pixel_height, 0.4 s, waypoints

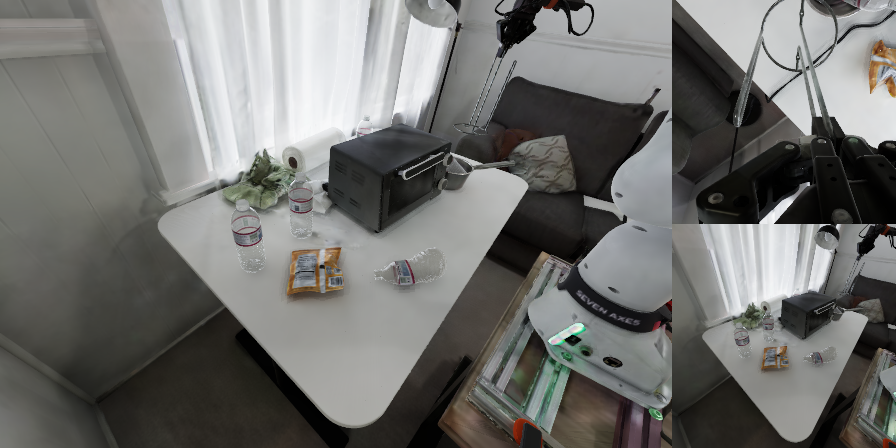R 552 102 1041, -6 98 21, -99 -3 -17, 5. Camera 539, 4 64 77, 100 -7 0

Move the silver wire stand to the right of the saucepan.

R499086330503504497495
